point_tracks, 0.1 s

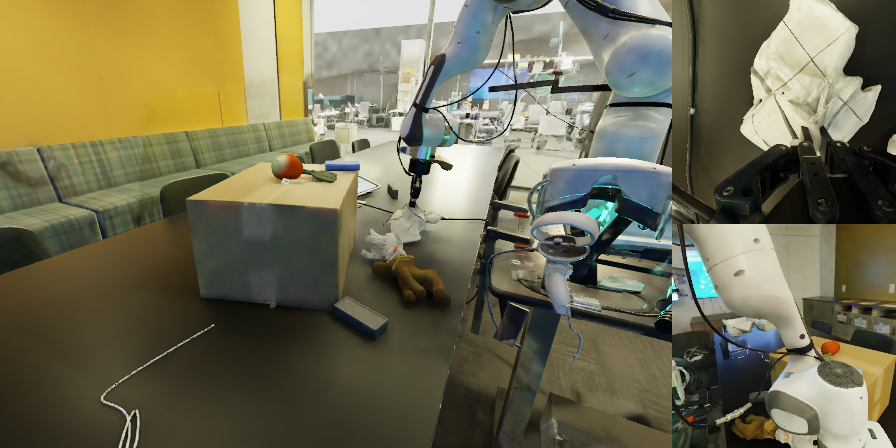R 283 -76 1175, -9 92 38, -17 36 -92, 9. Camera 483, 0 -93 -37
0: (418.6, 171.5, 1.130)
1: (412.3, 202.2, 1.189)
2: (412.7, 204.6, 1.162)

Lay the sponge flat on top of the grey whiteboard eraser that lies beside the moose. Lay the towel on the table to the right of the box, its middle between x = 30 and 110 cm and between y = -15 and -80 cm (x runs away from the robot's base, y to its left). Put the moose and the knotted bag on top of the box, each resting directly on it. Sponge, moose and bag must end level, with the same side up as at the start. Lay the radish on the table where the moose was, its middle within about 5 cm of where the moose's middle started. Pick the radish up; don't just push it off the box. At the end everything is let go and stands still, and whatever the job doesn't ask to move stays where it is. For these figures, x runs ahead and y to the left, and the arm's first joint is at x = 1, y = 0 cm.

0: (413.9, 178.9, 1.152)
1: (407.5, 209.0, 1.208)
2: (407.7, 210.8, 1.189)
